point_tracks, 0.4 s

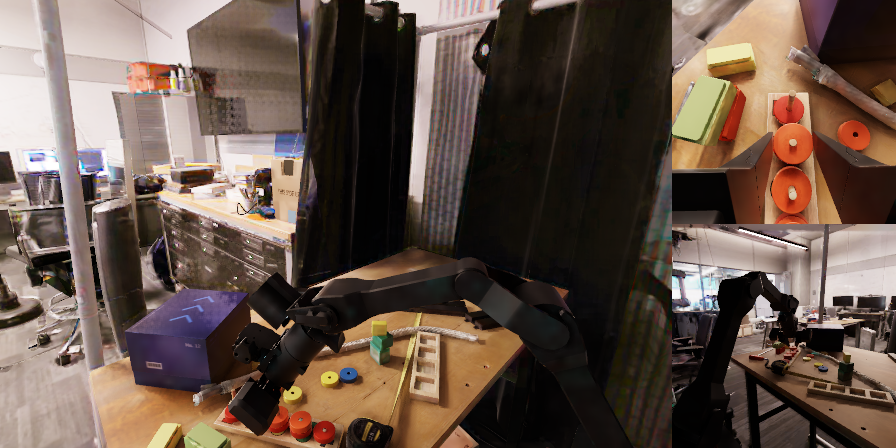R -135 295 553, -56 75 36, 26 -25 93, 33. Camera 480, -1 -97 -25
0: (292.4, 355.7, 0.510)
1: (247.7, 410.7, 0.528)
2: (263.3, 387.2, 0.578)

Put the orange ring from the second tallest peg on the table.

0: (292.2, 343.1, 0.504)
1: (247.6, 398.4, 0.524)
2: (262.3, 377.1, 0.570)
